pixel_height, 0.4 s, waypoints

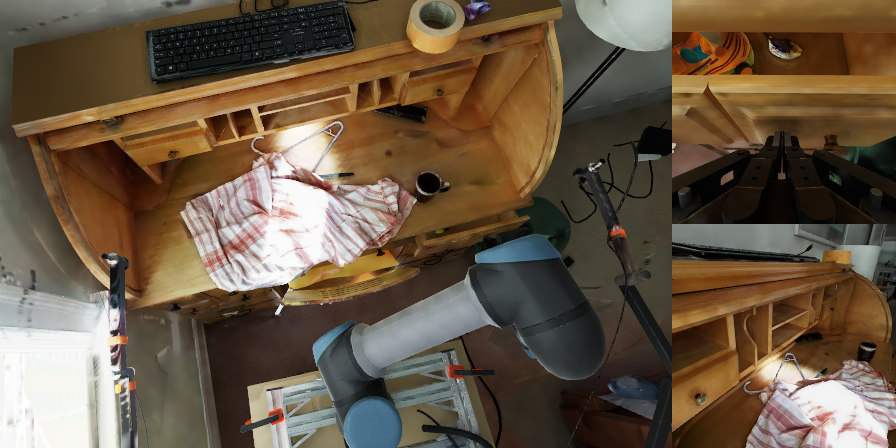R 497 1177 352, -15 81 57, 97 0 26, 1. Camera 1260, 0 94 33, 100 0 0

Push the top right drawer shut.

R485233083503500501499
